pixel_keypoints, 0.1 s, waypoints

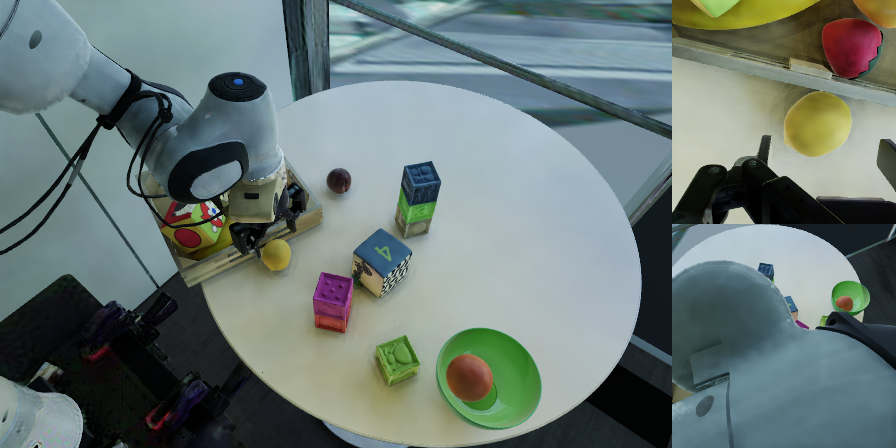R -114 32 823, 1 59 81, 73 -55 40, 78. Camera 758, 0 -59 -81

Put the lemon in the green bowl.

R430469507419550507458507504
